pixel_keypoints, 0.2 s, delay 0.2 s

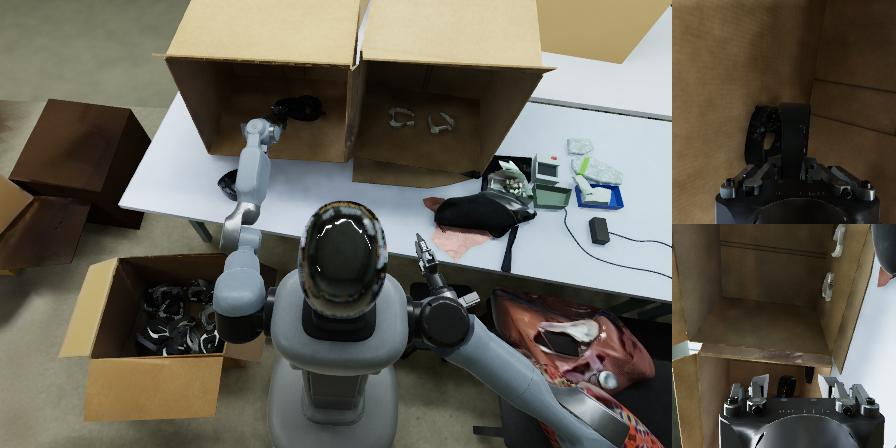R 255 50 1163, -28 -83 48, 10 47 88, 54. L -192 -438 1453, 19 -50 85, -8 -87 -49, 21. Camera 1242, 1 -46 -89

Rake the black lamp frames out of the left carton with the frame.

R596575500582515496580532504 L455334527464318527464325520
